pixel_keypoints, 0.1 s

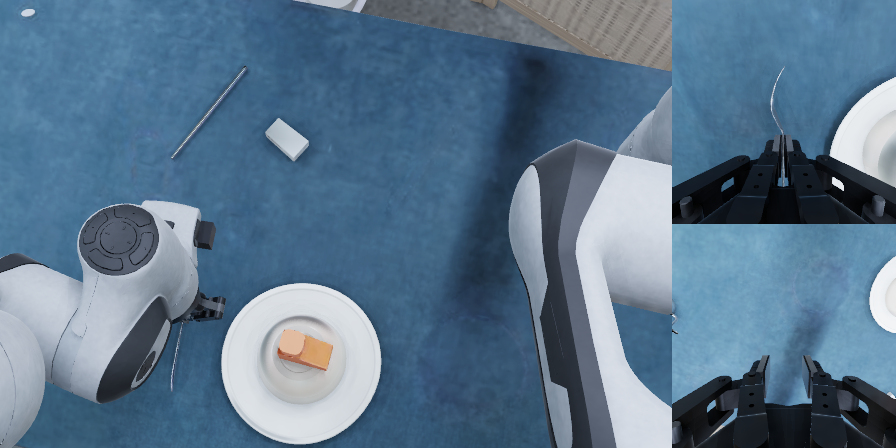R 264 9 816, 0 29 96, -100 6 -2, 30. L -193 111 1045, -1 30 95, 99 15 -4, 3. Camera 1090, 0 -29 -96

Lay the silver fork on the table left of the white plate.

R812454500795512500740516500 L337610500361642500347638500
